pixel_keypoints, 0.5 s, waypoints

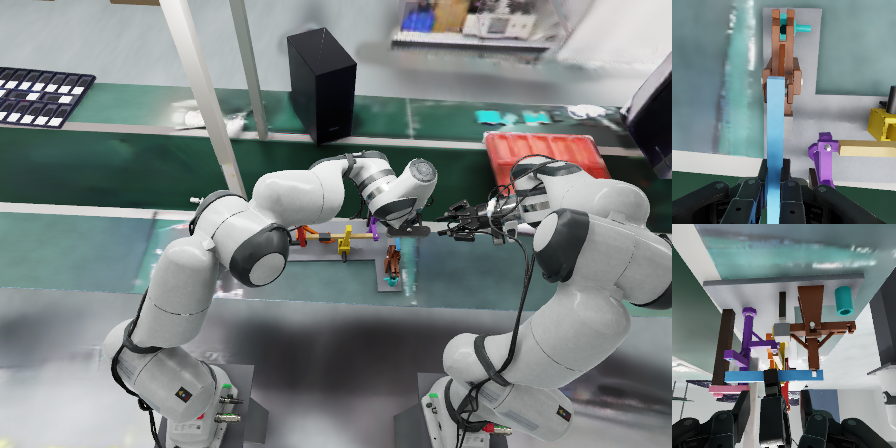R 325 7 1147, -87 22 43, -4 85 -53, 46. L 193 12 1192, -4 40 92, -100 0 -4, 13. Camera 1185, 2 -53 -85

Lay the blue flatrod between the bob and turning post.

R644490500603488502605519498 L567486501555506502561506502
